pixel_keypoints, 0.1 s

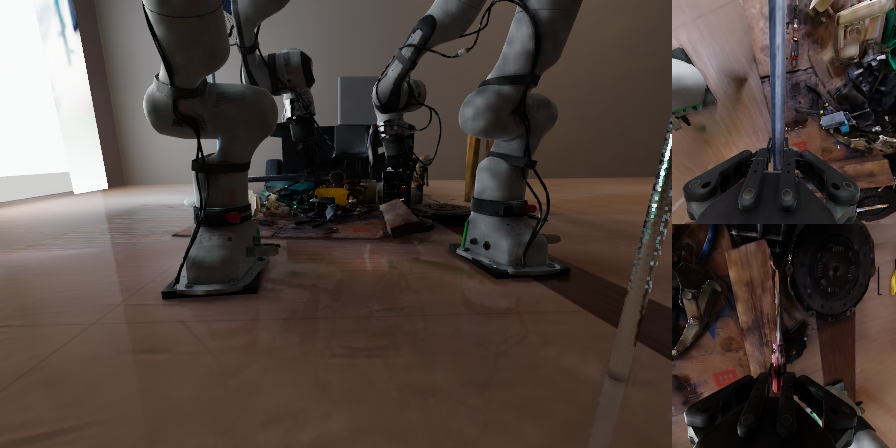R 233 -128 1007, 22 97 11, 96 -19 -22, 16. L -78 -147 903, 14 97 19, 27 -23 93, 21. Camera 245, 0 -97 -23

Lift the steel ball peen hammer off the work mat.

R576393502578445504584443508 L479363510485421500484421521
